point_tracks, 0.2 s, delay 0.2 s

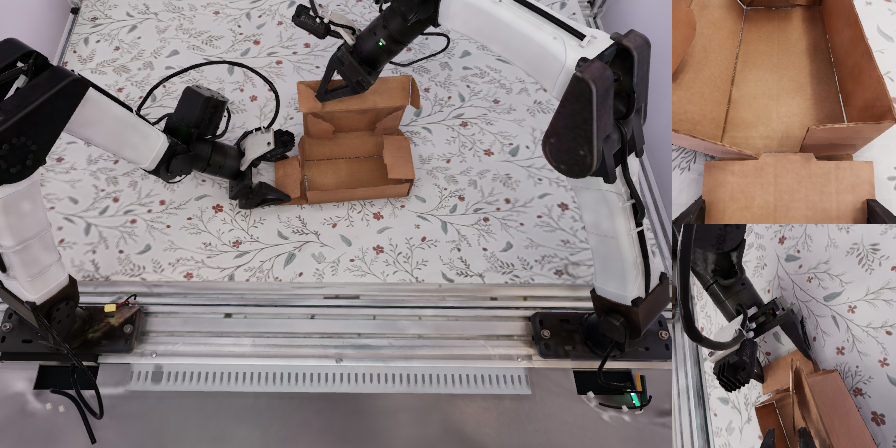R -17 -201 744, -69 46 57, 26 -57 78, 13. L -92 -80 854, 81 20 55, 8 89 -44, 81. Camera 750, 2 -45 -90
0: (382.9, 40.1, 0.676)
1: (321.6, 96.6, 0.731)
2: (327.7, 88.8, 0.756)
10: (219.3, 159.7, 0.788)
11: (284.7, 203.4, 0.832)
12: (282.7, 154.6, 0.877)

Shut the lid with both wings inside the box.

0: (381.2, 41.1, 0.678)
1: (320.4, 97.5, 0.734)
2: (326.8, 89.6, 0.760)
10: (219.3, 159.7, 0.788)
11: (284.6, 200.7, 0.834)
12: (282.7, 157.2, 0.874)
